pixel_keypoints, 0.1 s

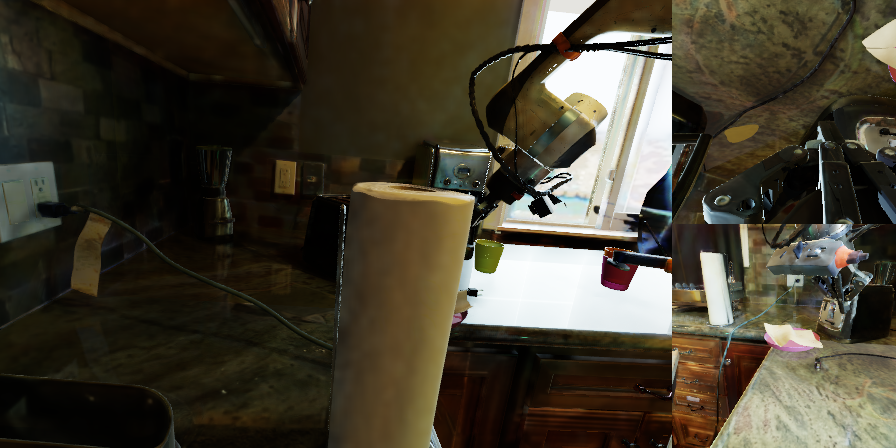R 301 15 775, -49 70 51, -63 12 -77, 0. Camera 309, 8 -97 -22

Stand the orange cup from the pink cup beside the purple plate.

R675444501639503498636504491
